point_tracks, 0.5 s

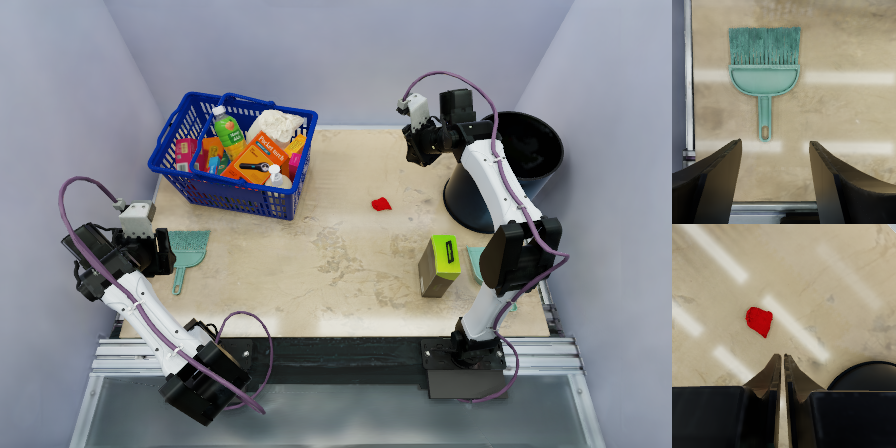R 187 -172 947, -47 -12 87, 72 -63 30, 4. L -403 74 855, -2 -28 96, 100 -1 2, 55. Camera 978, 1 -48 -88
0: (444.7, 153.8, 0.842)
1: (407.1, 158.5, 0.943)
2: (413.3, 153.0, 0.950)
10: (132.4, 278.4, 0.739)
11: (175.5, 256.3, 0.855)
12: (142.3, 256.6, 0.854)

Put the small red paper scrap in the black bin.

0: (444.4, 153.5, 0.843)
1: (407.3, 157.8, 0.945)
2: (412.6, 153.1, 0.951)
10: (132.3, 278.5, 0.739)
11: (175.4, 256.3, 0.855)
12: (142.3, 256.6, 0.854)
